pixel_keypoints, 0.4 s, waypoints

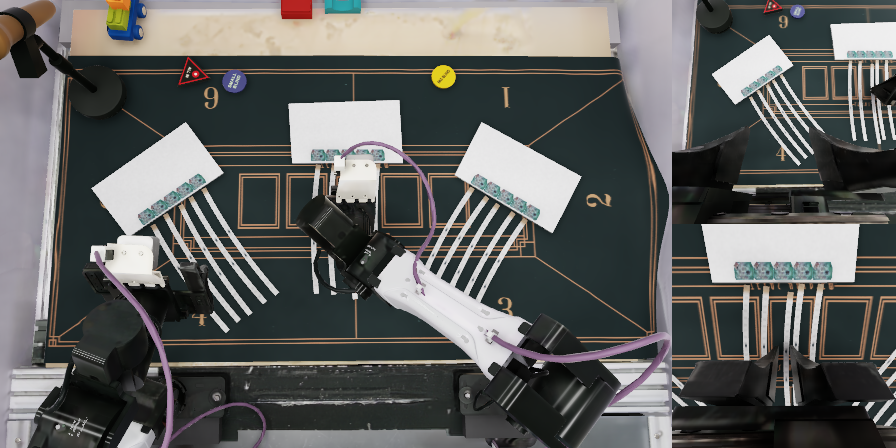R 24 -21 792, -2 -55 84, 100 2 3, 19. L -255 70 656, 0 -71 71, 100 0 0, 93. Camera 813, 1 -12 -99

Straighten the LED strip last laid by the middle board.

R516543518505486516522487516 L312670499373568501300567500
